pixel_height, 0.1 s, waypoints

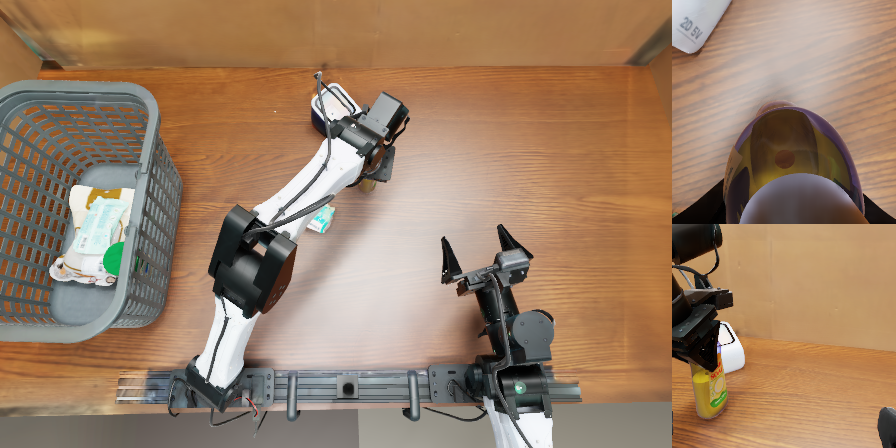R 242 697 216, -21 0 98, 98 -1 21, 98. L 73 790 403, 13 93 34, 98 -7 -19, 37. Camera 896, 0 95 33, 100 0 0

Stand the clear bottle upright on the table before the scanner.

R474237200500500500500 L369166104499500501494
